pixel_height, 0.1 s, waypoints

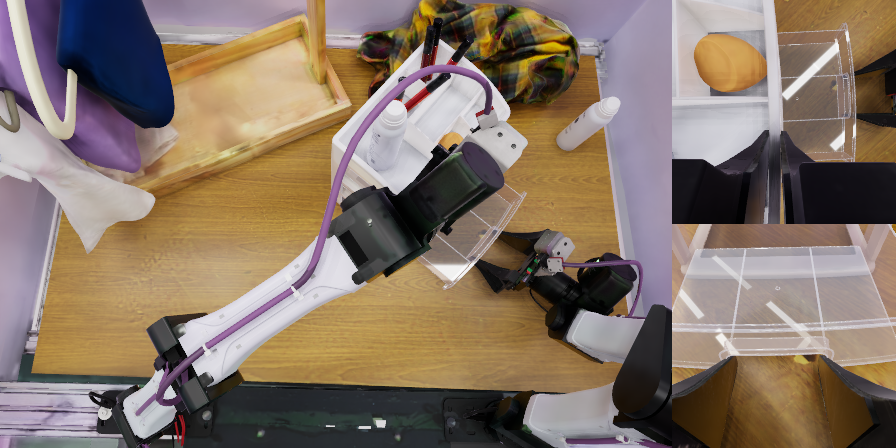R 295 800 157, -74 14 66, 67 0 75, 66. L 167 600 204, 53 63 56, 72 1 -69, 9. Camera 826, 1 97 24, 100 -1 0

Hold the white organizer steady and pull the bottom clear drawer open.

R490249028499500502512 L448190225500501500491
